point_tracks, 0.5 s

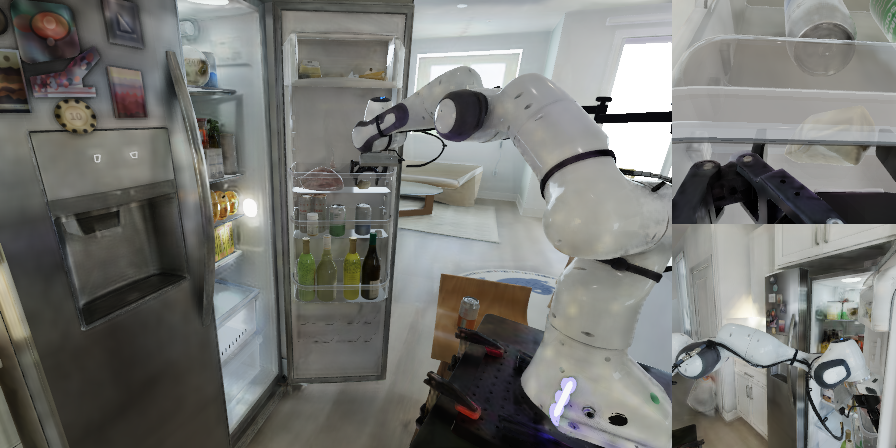R 119 -161 1304, -7 72 69, -99 2 -12, 80. Camera 1342, 2 -95 -30
0: (370.2, 157.8, 1.221)
1: (378.1, 183.7, 1.310)
2: (353.6, 183.8, 1.298)

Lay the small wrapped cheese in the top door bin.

0: (372.4, 135.8, 1.170)
1: (380.1, 163.0, 1.265)
2: (354.7, 162.8, 1.253)
